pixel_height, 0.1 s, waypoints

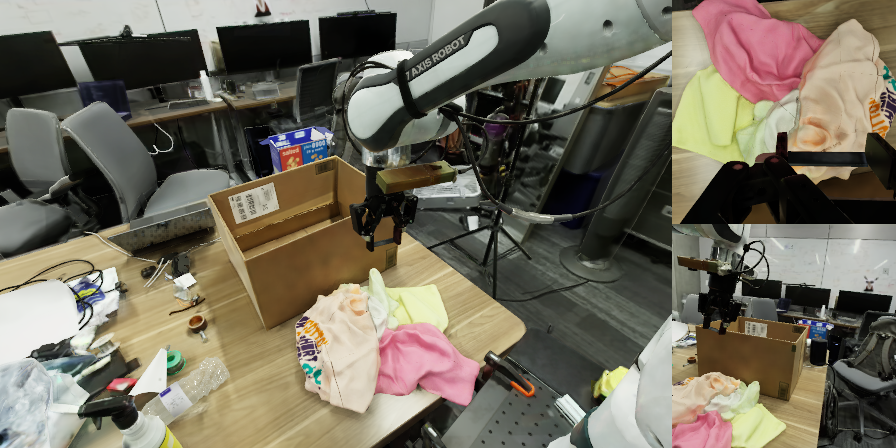R 71 433 524, -1 98 -19, -92 -9 -39, 56. Camera 754, -4 58 81, 100 6 0

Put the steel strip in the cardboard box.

R357216341515490499489
